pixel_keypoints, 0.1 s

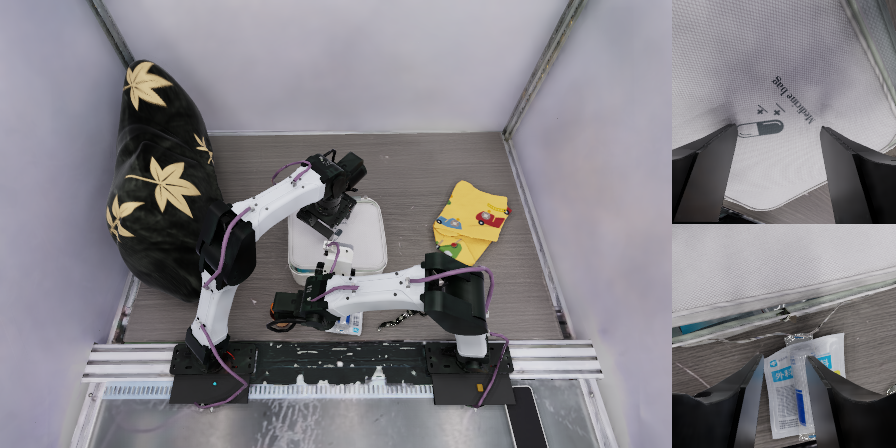R 2 154 907, 18 -32 93, 98 17 -13, 37. L 0 3 974, -8 31 95, 57 -76 29, 69. Camera 947, -2 -51 -86

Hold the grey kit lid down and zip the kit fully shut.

R492631502492582496512589497 L504490525511495523489535517
